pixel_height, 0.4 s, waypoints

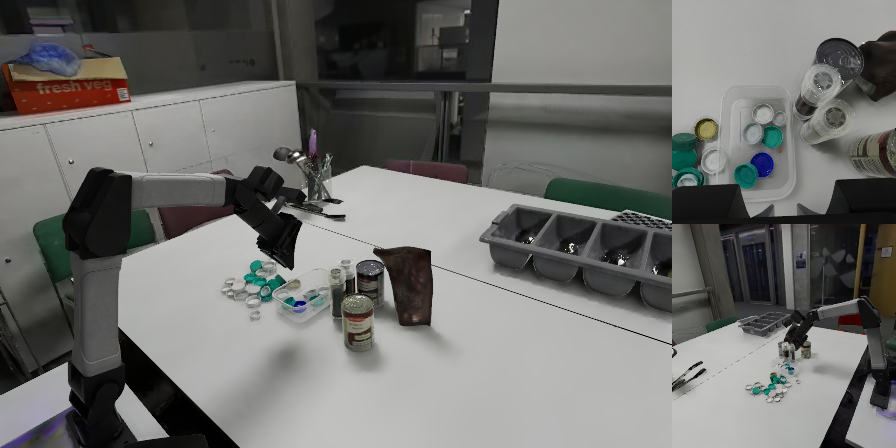R -146 473 822, 46 80 38, 72 -8 -69, 19. Camera 640, -2 41 91, 100 6 0

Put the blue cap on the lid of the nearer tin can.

R302282092483502506501
